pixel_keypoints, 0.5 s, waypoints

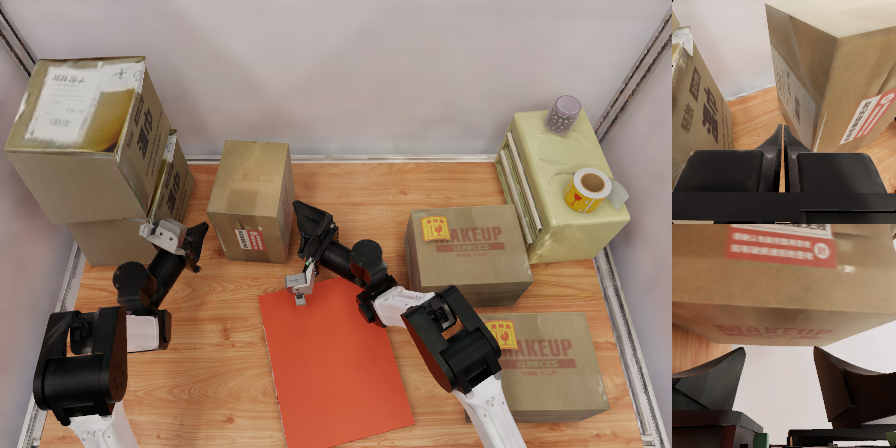R -74 -13 1063, -86 -47 22, -2 -39 -92, 83. L -266 5 1045, 43 -81 39, 90 40 -16, 0. Camera 1027, -1 -49 -87

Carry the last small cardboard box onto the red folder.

R510531501463506505457472501 L347549523386482522377476522
